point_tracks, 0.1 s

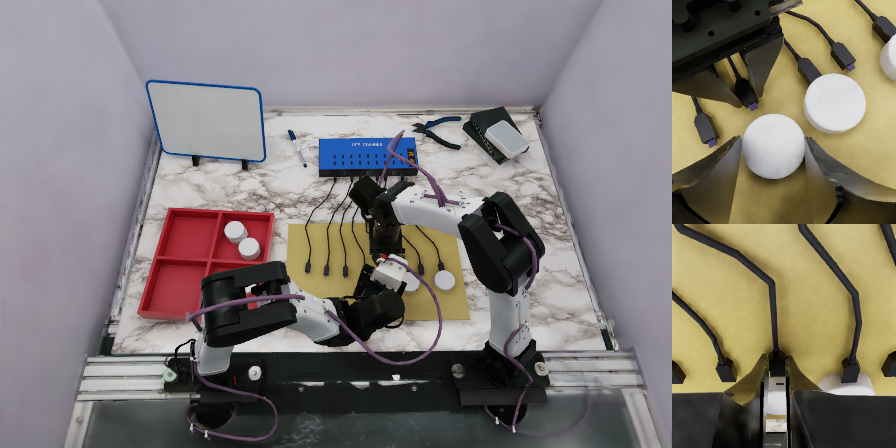R 113 91 1026, 2 42 91, 100 0 -2, 12. L 113 139 986, 42 -50 76, 89 40 -22, 48. Camera 962, 0 -49 -87
0: (386.9, 242.8, 0.917)
1: (375.9, 261.3, 1.026)
2: (389.0, 261.3, 1.025)
10: (365.7, 318.0, 0.895)
11: (397.7, 289.9, 0.979)
12: (371.1, 277.3, 0.994)

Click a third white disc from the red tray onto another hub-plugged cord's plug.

0: (387.4, 243.7, 0.914)
1: (378.9, 263.8, 1.022)
2: (387.1, 263.8, 1.021)
10: (365.8, 317.9, 0.895)
11: (395.4, 288.8, 0.980)
12: (373.5, 278.3, 0.993)
